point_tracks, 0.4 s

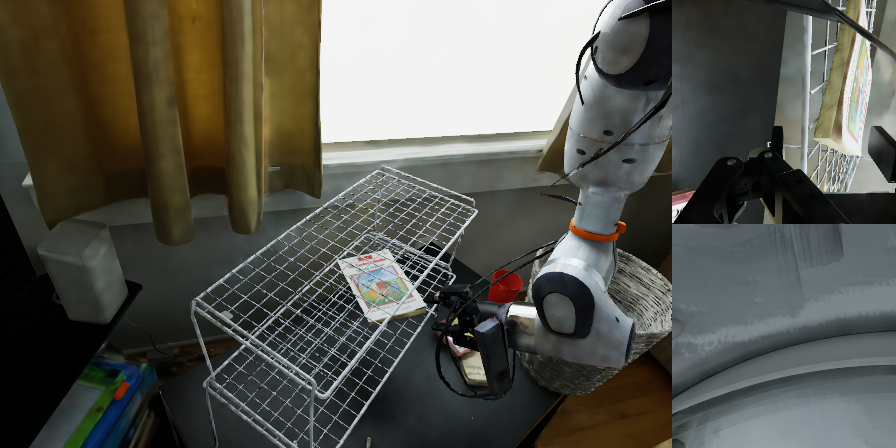R 199 183 886, -72 0 69, -30 -90 -32, 64. Camera 870, 7 -80 -60
0: (488.2, 321.1, 0.803)
1: (436.7, 329.0, 0.899)
2: (427.2, 295.1, 0.873)

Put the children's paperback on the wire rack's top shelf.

0: (476.5, 318.3, 0.820)
1: (427.6, 327.5, 0.915)
2: (417.3, 294.0, 0.890)
